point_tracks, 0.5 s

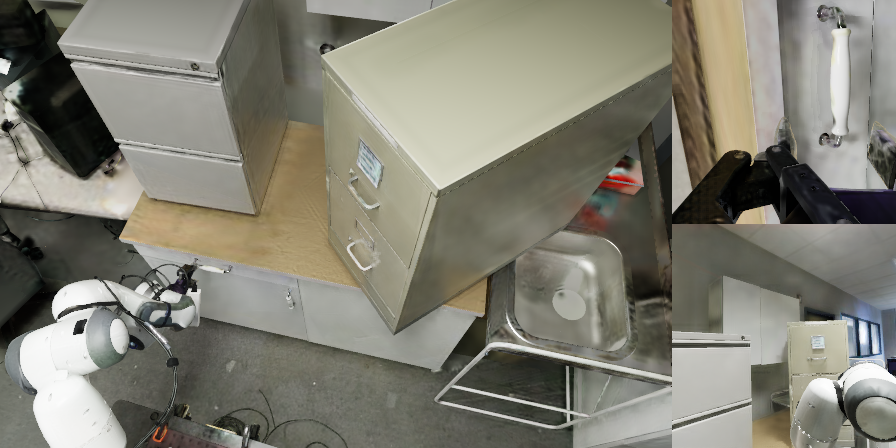R -468 163 1590, 24 -46 85, -19 84 51, 57. Camera 1420, 0 -51 -86
0: (175.7, 294.5, 1.488)
1: (195.1, 263.9, 1.570)
2: (194.2, 282.3, 1.610)

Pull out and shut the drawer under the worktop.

0: (170.6, 303.1, 1.424)
1: (191.7, 267.0, 1.499)
2: (191.8, 293.9, 1.553)
